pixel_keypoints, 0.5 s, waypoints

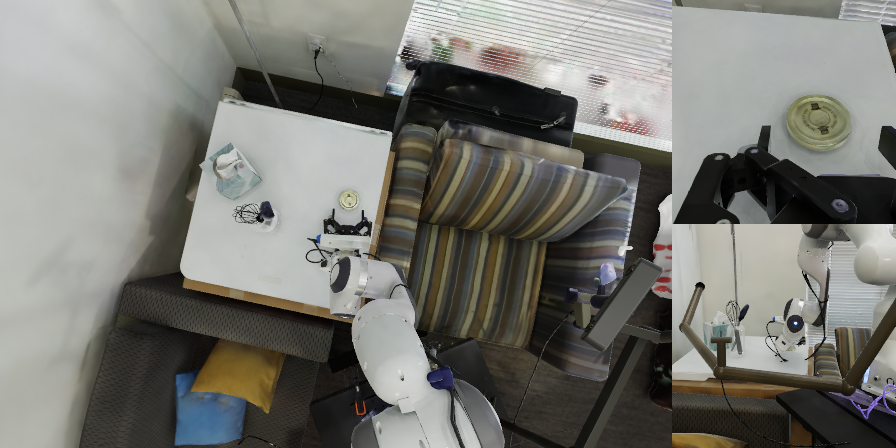R 39 -44 1025, 5 -84 55, 100 5 -1, 88. Camera 1056, 0 -6 -100

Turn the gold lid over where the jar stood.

R512508528498461526528464526
